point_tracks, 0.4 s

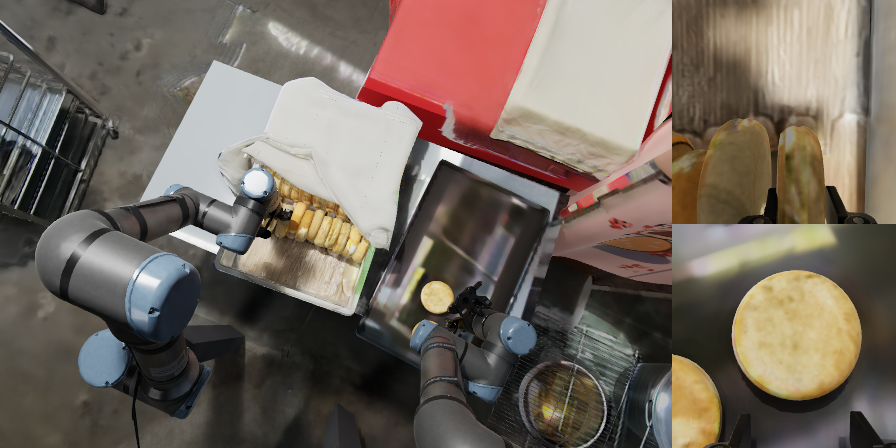R 338 250 1274, -18 2 98, 72 -68 15, 63. L -187 -28 1296, -5 20 98, -94 -34 2, 32. Camera 1346, 0 -22 -98
0: (476.4, 320.4, 1.156)
1: (445.6, 322.9, 1.267)
2: (465.6, 302.2, 1.280)
10: (266.6, 204.4, 1.179)
11: (262.4, 211.3, 1.297)
12: (279.3, 217.4, 1.296)

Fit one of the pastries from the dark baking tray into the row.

0: (476.4, 320.3, 1.156)
1: (445.6, 322.8, 1.267)
2: (465.4, 302.2, 1.280)
10: (264.5, 201.8, 1.157)
11: (260.4, 209.1, 1.275)
12: (277.7, 215.4, 1.273)
